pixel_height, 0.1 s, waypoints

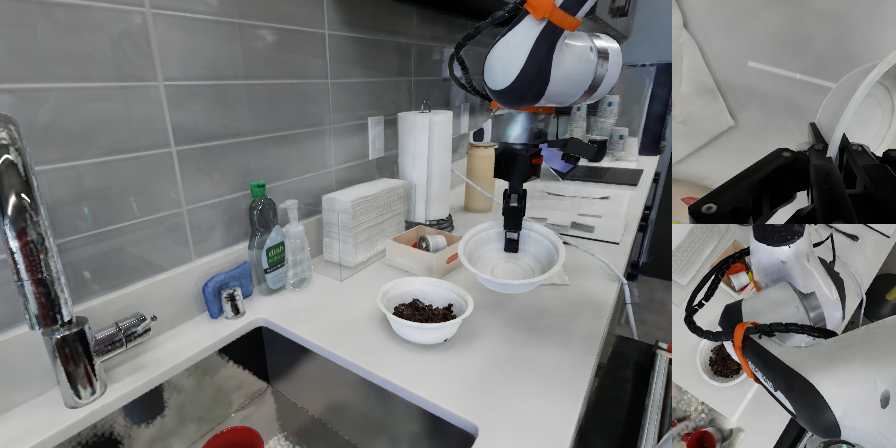R 292 263 618, -1 99 -12, -43 -11 -89, 7. Camera 385, -1 32 95, 100 5 0

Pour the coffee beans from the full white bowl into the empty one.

R532272085485499513501
